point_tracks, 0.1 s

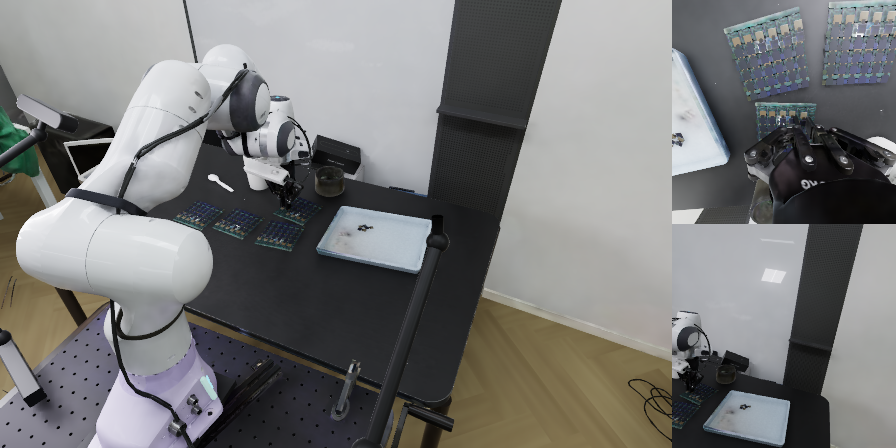R -156 -62 1400, 1 79 62, -85 -32 42, 17. Camera 862, -1 -78 -63
0: (282.9, 170.9, 1.326)
1: (290.7, 205.8, 1.392)
2: (281.2, 202.3, 1.407)

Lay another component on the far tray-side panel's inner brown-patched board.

0: (283.5, 171.2, 1.328)
1: (289.3, 205.1, 1.399)
2: (284.1, 203.1, 1.407)
